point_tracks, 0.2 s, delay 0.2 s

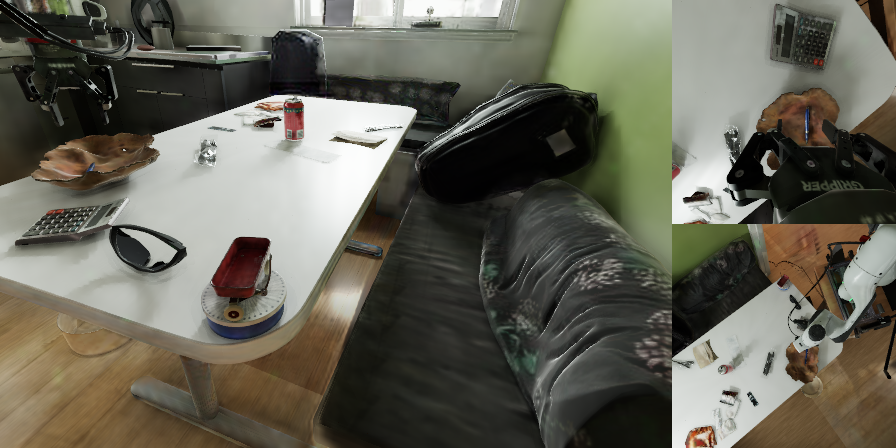R -490 -198 631, -5 86 52, -94 14 -31, 72. Camera 317, 3 -86 -51
0: (58.6, 51.9, 0.569)
1: (110.6, 120.9, 0.645)
2: (54.1, 122.8, 0.617)

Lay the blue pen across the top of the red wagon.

0: (52.4, 56.7, 0.614)
1: (102.4, 120.2, 0.691)
2: (49.3, 123.1, 0.660)
